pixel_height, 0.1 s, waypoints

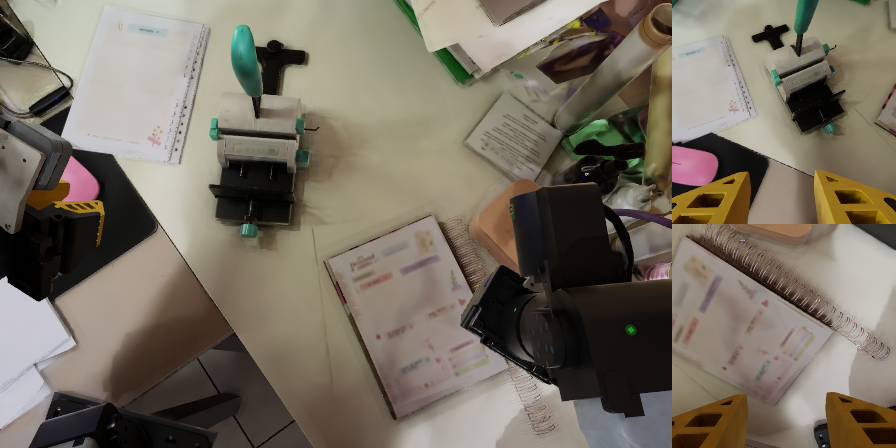R 173 585 36, 3 100 8, 84 2 -54, 38. L -234 506 142, 38 72 58, 86 -5 -50, 30. Camera 758, 0 97 23, 100 0 0

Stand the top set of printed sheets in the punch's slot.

R475328134494513502482 L087209253518518492483
